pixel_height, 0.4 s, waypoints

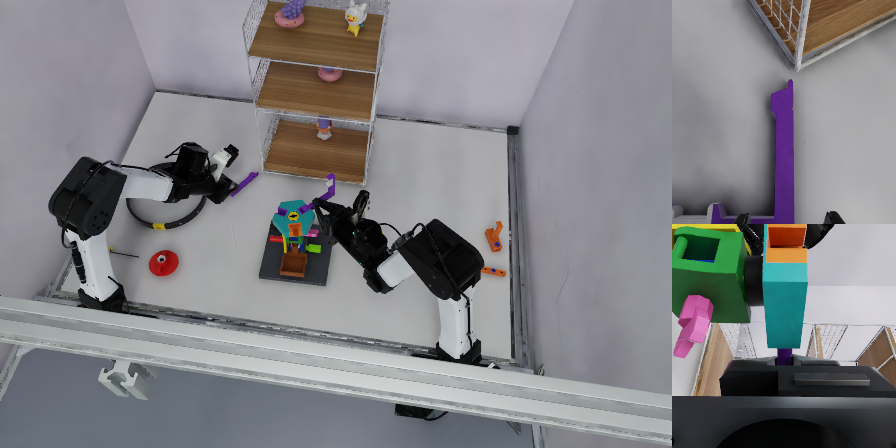R -36 1035 716, -64 -1 77, 0 -100 -1, 12. L -277 1151 861, 46 71 54, 76 0 -65, 33. Camera 1202, 1 84 54, 100 -1 0

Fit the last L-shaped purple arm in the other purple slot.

R318204167500500500488 L238182031502500499501
